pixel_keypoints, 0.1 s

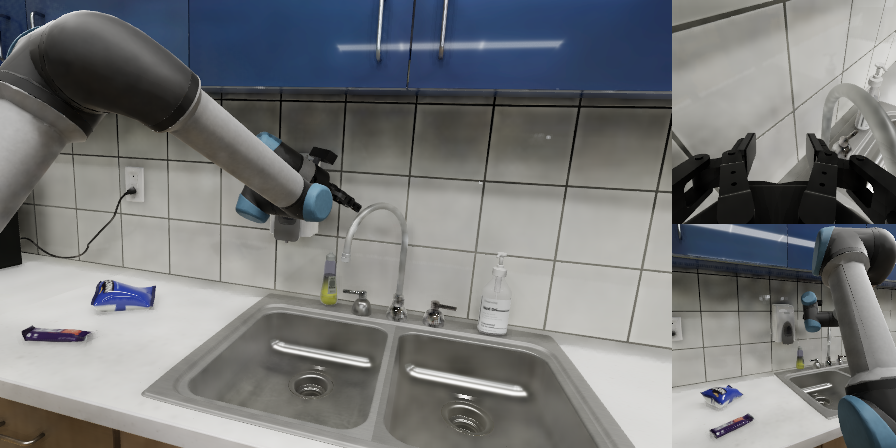R 38 -53 977, 72 41 56, 49 28 -83, 45. Camera 429, 6 -98 -17

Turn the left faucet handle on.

R485496538508525531515540539
